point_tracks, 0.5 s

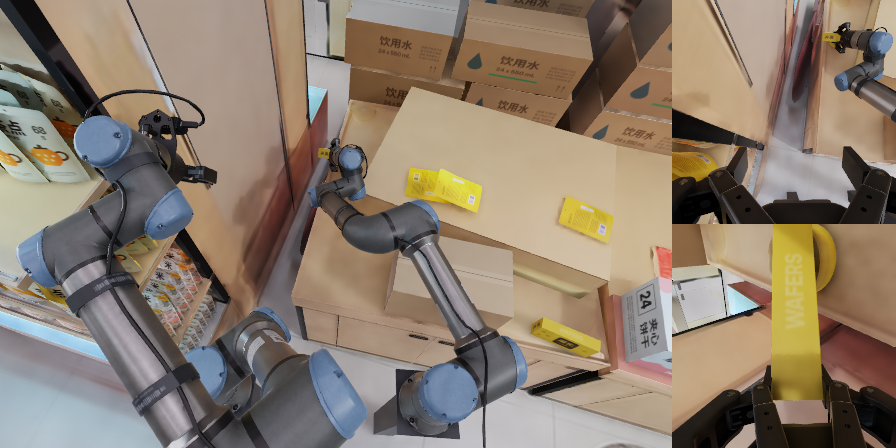R -22 -307 1602, -25 -24 94, -7 97 23, 41. L -329 -102 837, 4 6 100, 100 7 -4, 88. Camera 1364, 2 -53 -85
0: (337.8, 155.9, 1.490)
1: (331.4, 147.0, 1.595)
2: (330.4, 161.2, 1.609)
10: (166.2, 168.7, 0.717)
11: (215.5, 181.1, 0.835)
12: (169.5, 178.2, 0.839)

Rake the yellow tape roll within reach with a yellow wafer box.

0: (336.7, 163.8, 1.454)
1: (330.0, 158.8, 1.565)
2: (329.6, 163.9, 1.570)
